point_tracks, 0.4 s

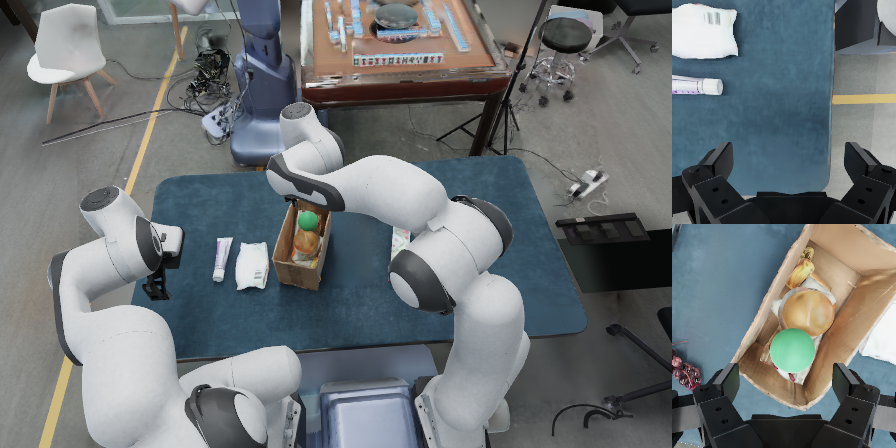R -77 -70 1158, 3 55 83, -94 29 -16, 72. L -410 138 989, 5 56 82, 6 82 -57, 85. Camera 1192, -2 -55 -83
0: (305.3, 172.5, 1.058)
1: (324.3, 195.5, 1.165)
2: (294.0, 204.3, 1.150)
10: (149.3, 255.5, 0.890)
11: (166.4, 299.5, 0.959)
12: (173.9, 261.2, 1.019)

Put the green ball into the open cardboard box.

0: (305.3, 172.0, 1.056)
1: (324.2, 195.1, 1.163)
2: (293.9, 203.9, 1.149)
